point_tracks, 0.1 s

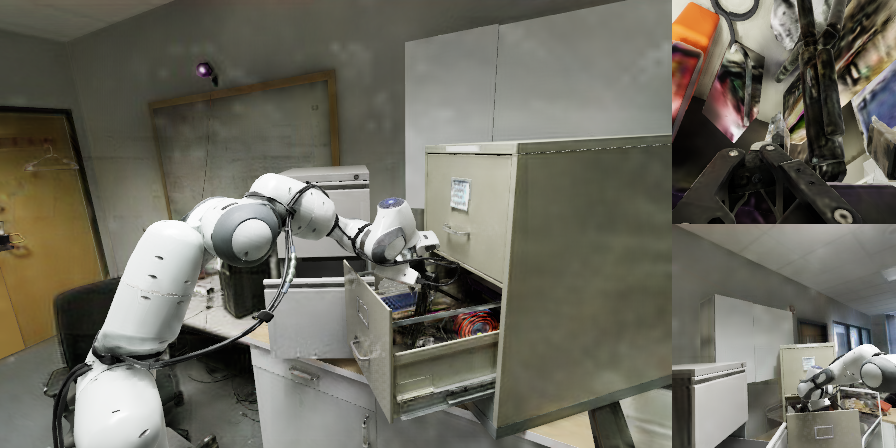R 269 211 1018, 37 78 51, -69 -14 71, 65. Camera 784, -5 -97 -23
0: (412.3, 264.3, 0.957)
1: (434.3, 295.6, 0.988)
2: (410.6, 287.9, 1.048)

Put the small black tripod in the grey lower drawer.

0: (414.6, 265.6, 0.967)
1: (436.6, 295.7, 1.000)
2: (413.0, 288.0, 1.060)
